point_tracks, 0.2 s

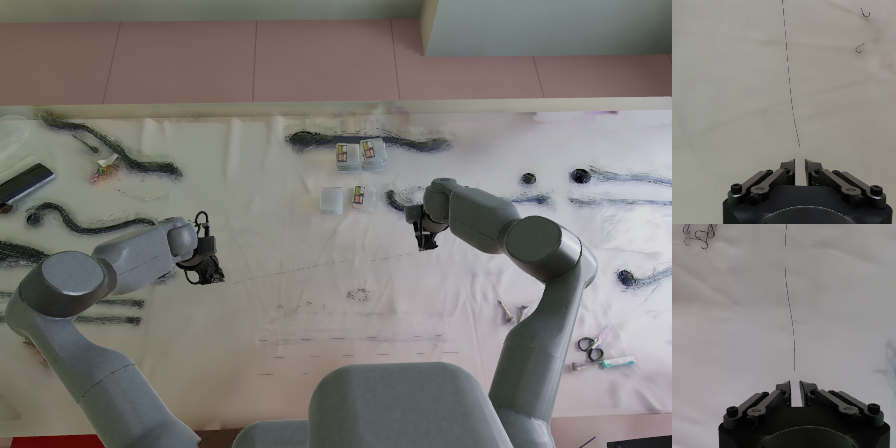R 243 69 1363, -2 43 90, -10 -90 42, 12. L -315 151 1310, 19 39 90, 12 90 -42, 13. Camera 1312, 2 -42 -91
0: (428.5, 230.9, 1.255)
1: (421.4, 253.3, 1.356)
2: (419.5, 242.9, 1.370)
10: (203.2, 265.0, 1.202)
11: (222.5, 284.2, 1.303)
12: (222.2, 273.0, 1.317)

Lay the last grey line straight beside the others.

0: (419.5, 235.6, 1.273)
1: (413.1, 257.1, 1.375)
2: (411.3, 246.6, 1.389)
10: (216.1, 267.9, 1.226)
11: (234.7, 285.3, 1.328)
12: (232.7, 274.5, 1.342)
